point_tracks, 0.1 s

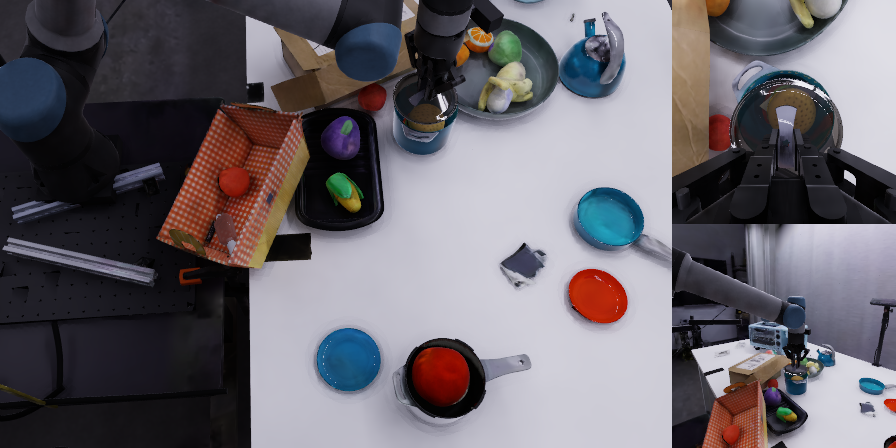R 155 -231 995, 0 44 90, 55 75 -37, 12. Camera 926, -1 -45 -89
0: (439.2, 35.1, 0.888)
1: (422.1, 80.7, 1.001)
2: (433.6, 93.3, 0.989)

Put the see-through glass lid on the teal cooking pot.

0: (441.5, 37.7, 0.898)
1: (426.3, 84.8, 1.009)
2: (433.6, 92.7, 1.002)
